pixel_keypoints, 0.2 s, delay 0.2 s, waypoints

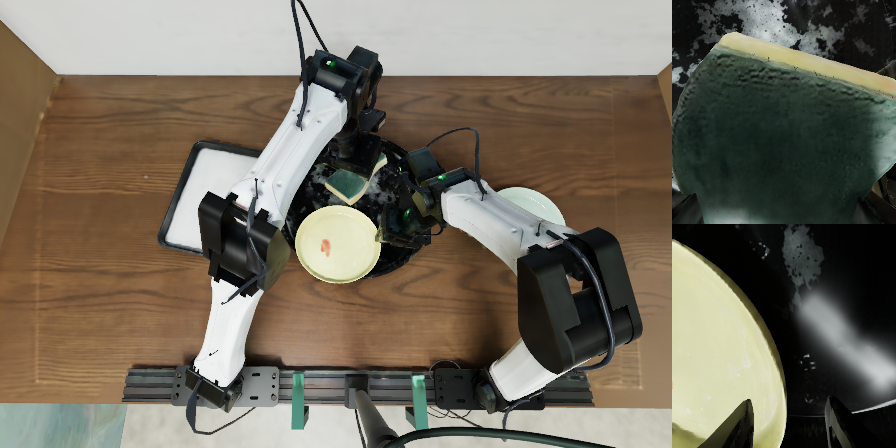R 106 32 773, -37 38 85, 93 22 30, 35. L 37 -103 699, 20 38 90, 87 35 -34, 54. Camera 789, -1 -33 -94

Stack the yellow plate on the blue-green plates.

R575499521534529517555537514 L508365499527424509511417490
